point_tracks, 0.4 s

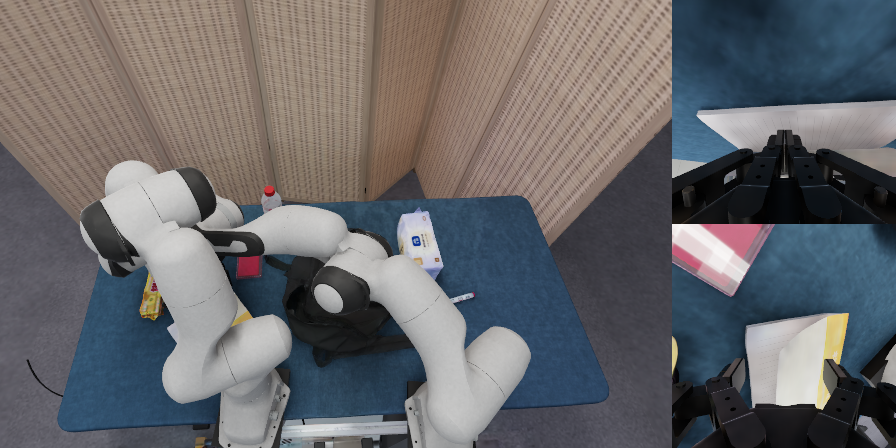R -342 190 1174, 10 86 50, 61 35 -71, 70. L -424 266 1164, 41 88 24, 81 -48 33, 1. Camera 1160, 1 -55 -84
0: (212.1, 254.6, 1.113)
1: (216.4, 280.5, 1.205)
2: (228.6, 294.3, 1.142)
10: (173.3, 279.2, 1.135)
11: (197.3, 311.1, 1.167)
12: (190.7, 315.0, 1.160)

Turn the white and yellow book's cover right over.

0: (215.3, 261.0, 1.113)
1: (219.3, 286.8, 1.205)
2: (231.6, 300.8, 1.140)
10: (174.4, 281.0, 1.144)
11: (197.9, 312.1, 1.182)
12: (191.7, 315.8, 1.175)
